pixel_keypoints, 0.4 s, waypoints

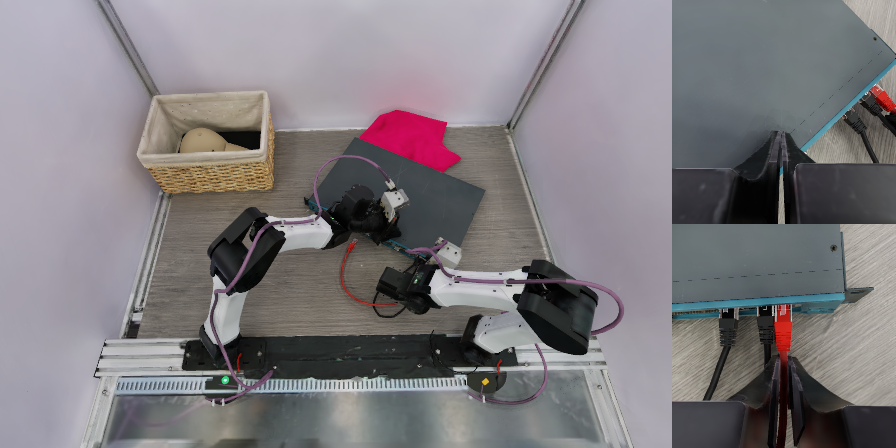R 240 138 970, 42 -31 86, 84 49 -23, 4. L 171 20 999, 89 1 46, 31 73 -61, 0. Camera 951, -3 -50 -87

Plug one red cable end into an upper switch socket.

R580613508588575503594580504 L525514512563519513560511512
